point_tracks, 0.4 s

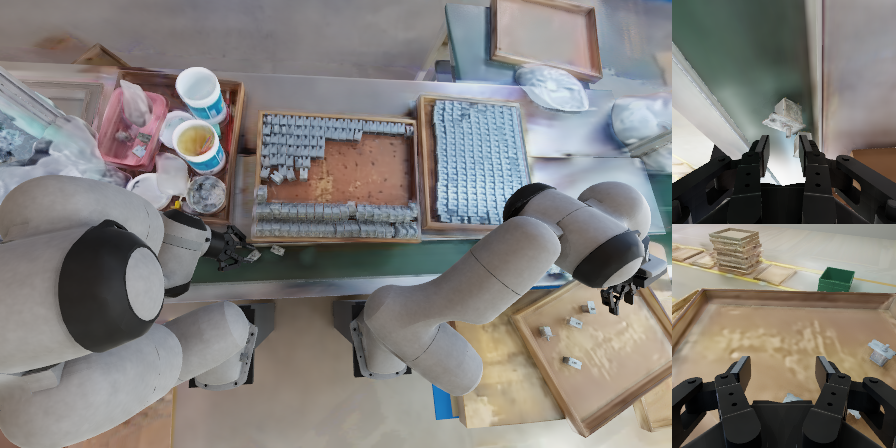R 866 246 909, 35 87 34, -88 43 -20, 58. L -265 89 901, 55 28 79, 12 -96 26, 28. Camera 960, 10 -24 -96
0: (620.8, 272.7, 0.868)
1: (630.4, 298.8, 0.917)
2: (612.8, 311.3, 0.901)
10: (213.0, 244.4, 0.806)
11: (249.4, 245.7, 0.907)
12: (246.3, 261.4, 0.894)

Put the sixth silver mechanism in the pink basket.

10: (217.4, 244.5, 0.820)
11: (253.1, 245.8, 0.920)
12: (249.9, 261.2, 0.908)
